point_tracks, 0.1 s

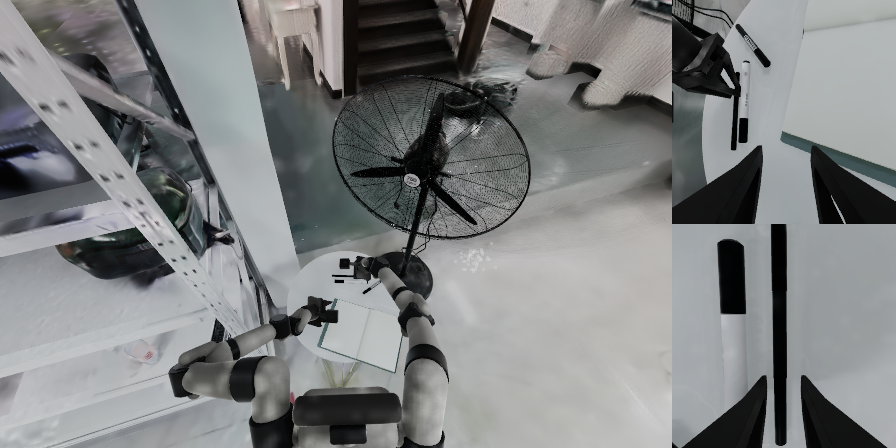R 89 230 1322, -32 50 80, 6 -84 54, 24. L -25 323 1141, 63 4 78, -2 100 -3, 35. Camera 1182, -3 -64 -77
0: (366.8, 264.9, 1.225)
1: (355.8, 279.8, 1.310)
2: (356.0, 270.7, 1.334)
10: (307.9, 313.2, 1.048)
11: (329.5, 314.3, 1.140)
12: (329.8, 300.0, 1.142)

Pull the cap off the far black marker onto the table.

0: (366.8, 265.5, 1.227)
1: (355.7, 280.2, 1.311)
2: (355.9, 271.6, 1.334)
10: (307.9, 313.1, 1.048)
11: (329.5, 314.4, 1.140)
12: (329.8, 299.9, 1.142)
